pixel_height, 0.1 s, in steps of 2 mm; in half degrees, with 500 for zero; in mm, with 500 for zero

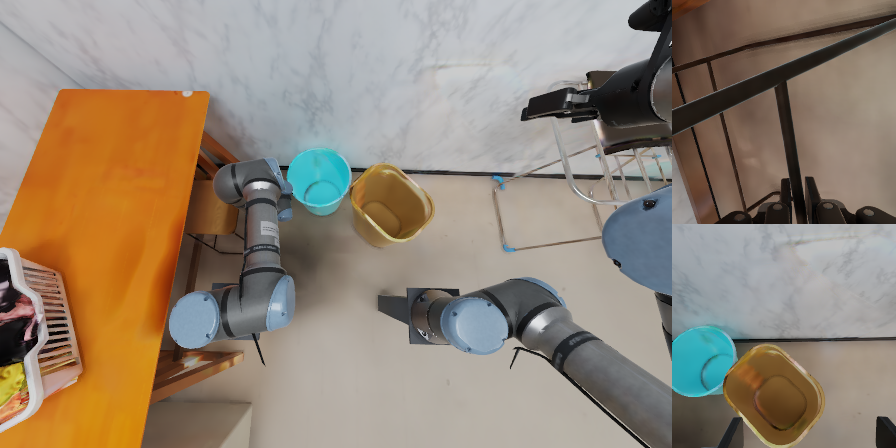R 374 348 295, 0 87 49, 100 2 -3, 87. L -455 1307 451, -68 72 -13, 73 66 -16, 13. Camera 1514, 0 96 27, 100 0 0

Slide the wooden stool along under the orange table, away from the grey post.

L257208105501500500487
